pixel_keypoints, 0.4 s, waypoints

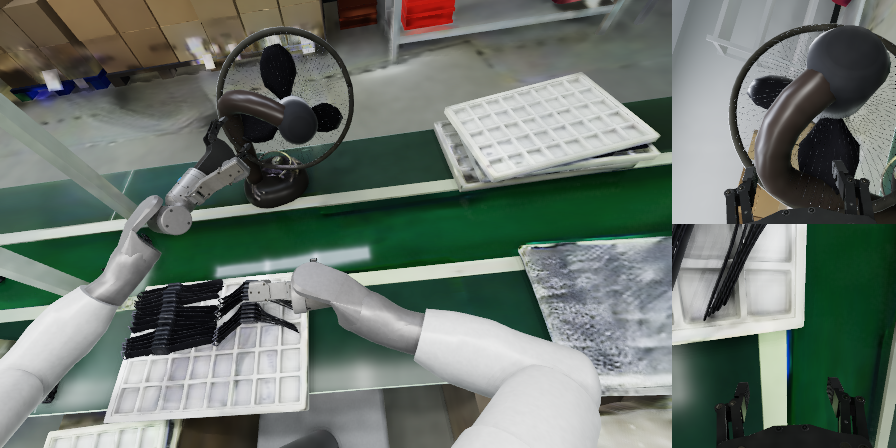R -50 144 712, -7 12 99, -14 -98 11, 72. L -242 -216 680, 38 -81 45, 47 58 67, 72. Camera 761, -13 -53 -84

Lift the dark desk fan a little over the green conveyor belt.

R480591500483612500478558500 L362403508402375517384328495
